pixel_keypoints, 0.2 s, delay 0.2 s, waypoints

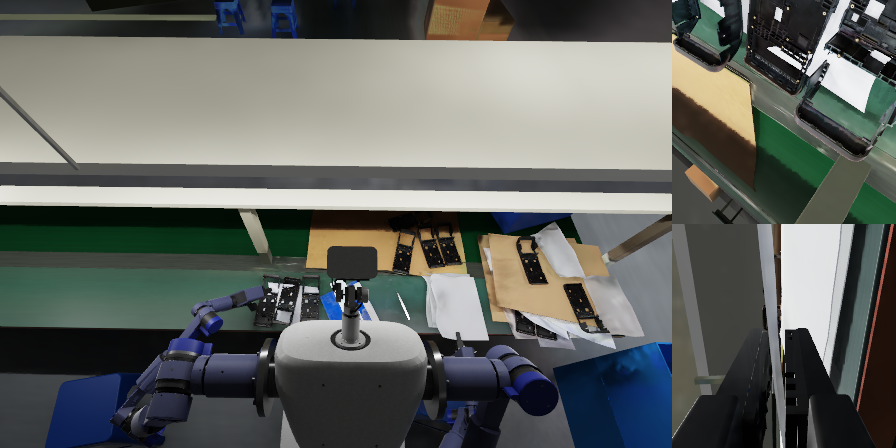R 494 454 1326, 1 -81 59, 0 59 81, 5. L -296 275 1301, 51 -1 86, -79 37 48, 80. Camera 1398, 0 -52 -85

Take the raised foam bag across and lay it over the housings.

R628712489623664491622665484 L403612500419607498434599502
